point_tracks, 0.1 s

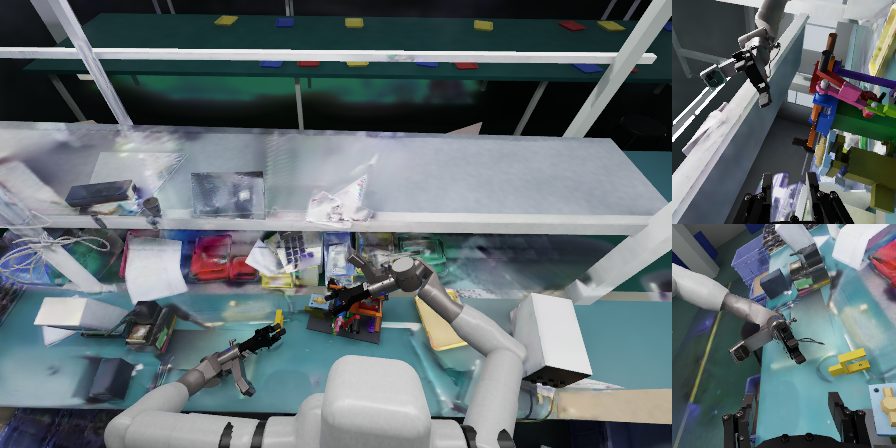R -24 249 965, -90 40 16, 0 -37 93, 69. L -185 345 1029, 87 -48 4, 33 65 69, 31. Camera 1192, 1 -63 -77
0: (364.0, 290.9, 0.945)
1: (327.8, 314.5, 0.924)
2: (328.6, 296.8, 1.006)
10: (247.0, 348.0, 1.024)
11: (283.0, 332.9, 1.046)
12: (275.8, 326.3, 1.011)

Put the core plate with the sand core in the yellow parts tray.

0: (354.2, 284.4, 0.953)
1: (321.7, 310.8, 0.958)
2: (324.8, 290.1, 1.035)
10: (246.9, 347.9, 1.024)
11: (283.0, 332.8, 1.047)
12: (275.7, 326.1, 1.011)
